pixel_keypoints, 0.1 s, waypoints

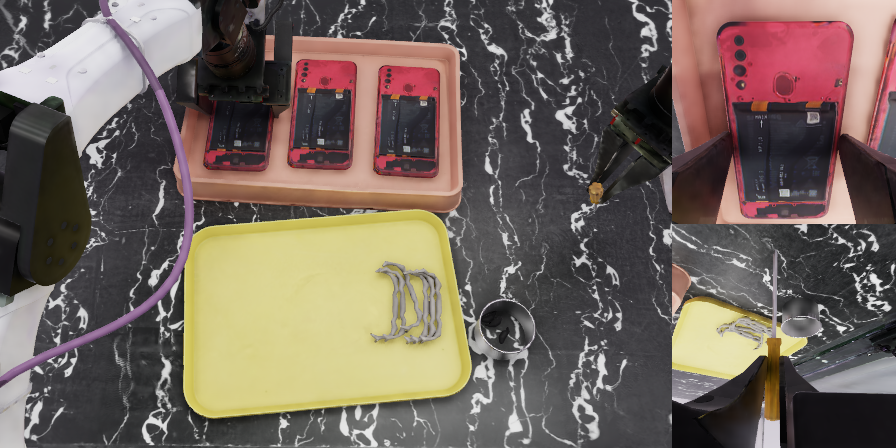R 267 -39 642, -12 54 84, 62 70 -36, 10. L -119 -151 822, 1 4 100, 100 3 -1, 81. Camera 710, 0 -44 -90

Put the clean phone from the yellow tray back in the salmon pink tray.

R777339487719442494736461501 L391285507439324506376320505
